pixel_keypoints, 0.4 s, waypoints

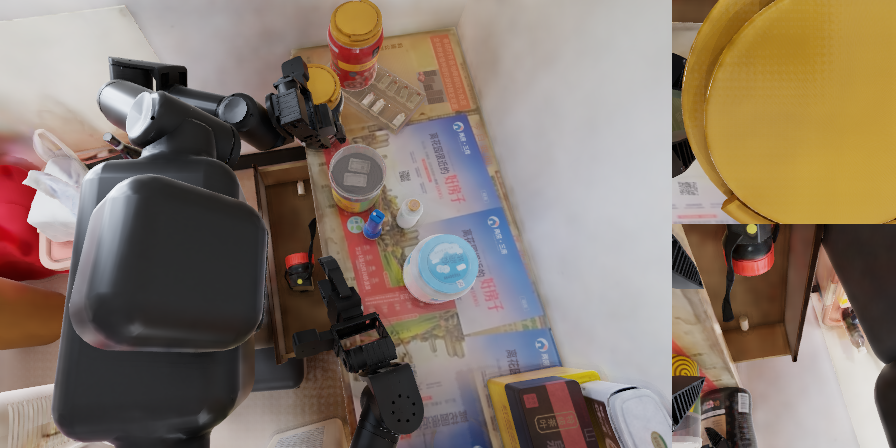R -29 104 870, -39 -59 71, 4 -78 -62, 70. L -5 -204 931, 34 9 94, 92 -25 -31, 26. Camera 943, 0 -29 -96

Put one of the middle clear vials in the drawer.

R518639507492585488513551495 L515319469541342469525348471
